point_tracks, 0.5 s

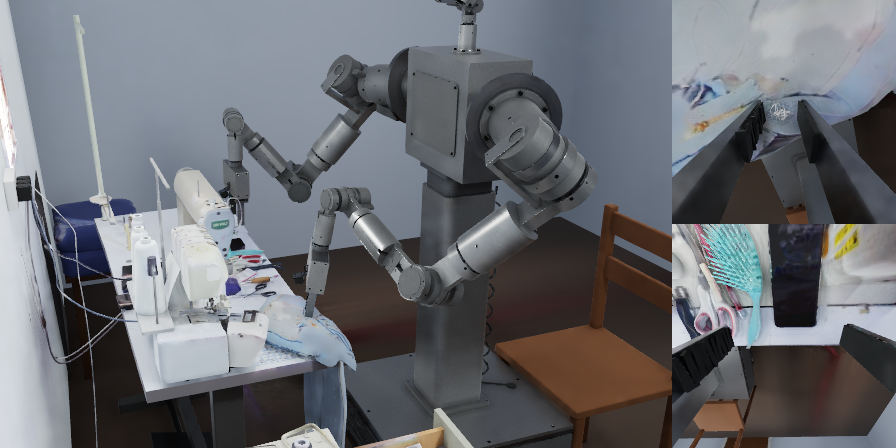R -314 -25 2378, -2 94 35, -36 -33 87, 96. L -68 217 1920, -17 93 33, -3 -34 94, 30. Camera 904, 0 -94 -34
0: (235.9, 179.8, 2.336)
1: (241.6, 222.1, 2.328)
2: (232.5, 210.3, 2.429)
10: (317.2, 266.2, 1.880)
11: (309.4, 304.5, 1.944)
12: (309.3, 313.2, 1.897)

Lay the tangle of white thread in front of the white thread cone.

10: (317.2, 266.1, 1.880)
11: (309.4, 306.9, 1.930)
12: (309.4, 310.5, 1.910)
